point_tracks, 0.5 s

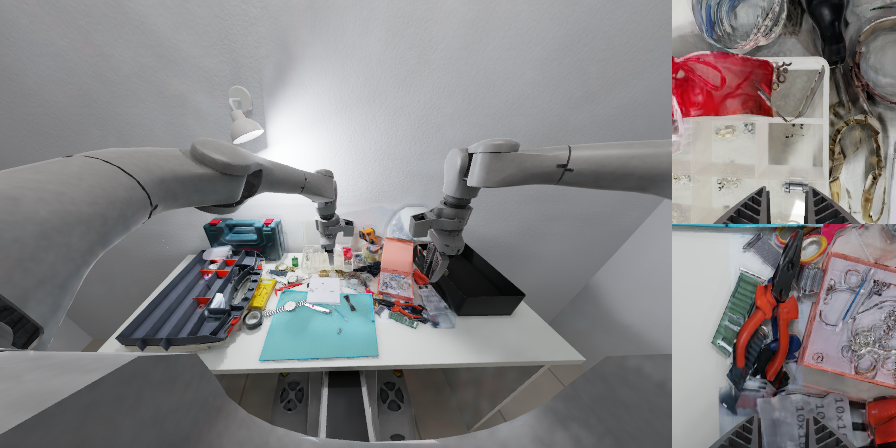R 293 157 585, 0 86 50, 4 -50 86, 26. L -18 157 807, 5 78 62, 4 62 -78, 21. Base. Camera 585, 0 -86 -50
0: (441.1, 243.1, 0.525)
1: (433.3, 280.1, 0.565)
2: (427.4, 269.2, 0.605)
10: (329.7, 240.2, 0.732)
11: (331.8, 264.3, 0.791)
12: (331.6, 256.9, 0.823)
base: (0.000, 0.000, 0.000)

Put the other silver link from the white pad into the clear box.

0: (441.1, 243.0, 0.525)
1: (433.3, 280.1, 0.565)
2: (427.4, 269.1, 0.605)
10: (329.9, 237.9, 0.716)
11: (332.0, 262.7, 0.775)
12: (331.7, 255.4, 0.806)
